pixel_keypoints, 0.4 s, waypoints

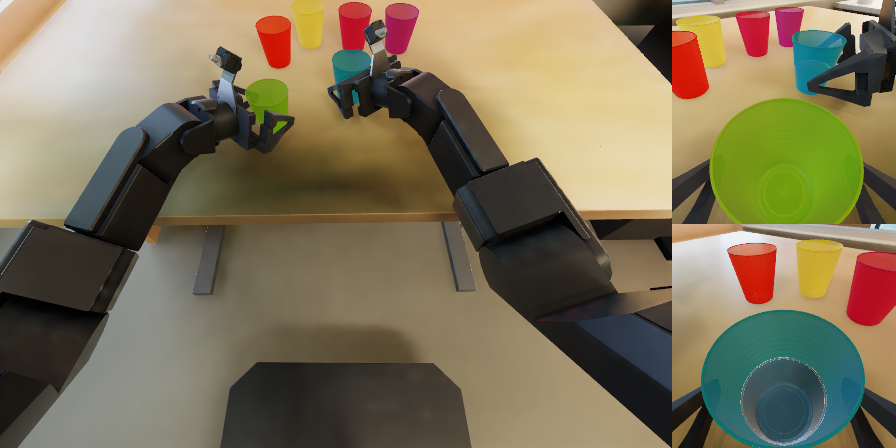R 30 -284 601, -60 -45 66, 77 -54 32, 95. L -120 -210 548, 63 -43 65, 74 57 -35, 95. Base. Camera 414, 0 -51 -86

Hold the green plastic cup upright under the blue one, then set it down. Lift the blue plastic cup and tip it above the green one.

R557308492491314493536277497 L372351488454354490410310493 B500500500
